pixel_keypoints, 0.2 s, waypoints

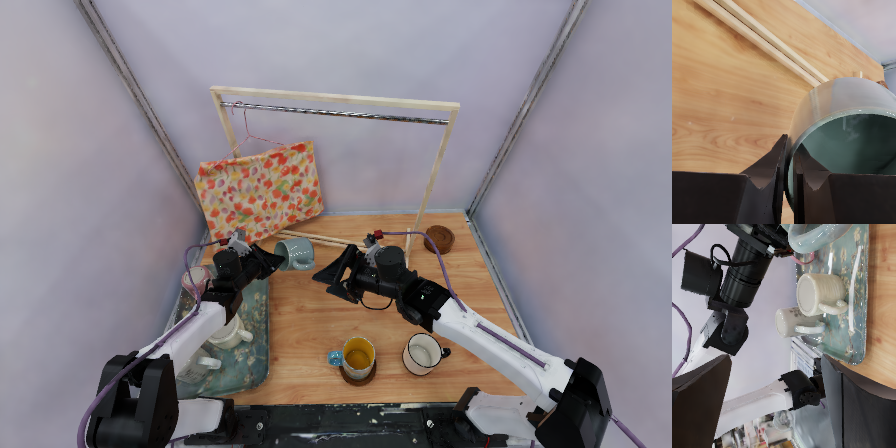R -26 140 644, -81 -11 58, 42 59 69, 69. L -177 106 824, 39 -45 80, 69 -44 -58, 7. Camera 873, -3 -66 -75

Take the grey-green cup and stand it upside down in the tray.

R533594488483553479494589482 L413588470441538440439541439
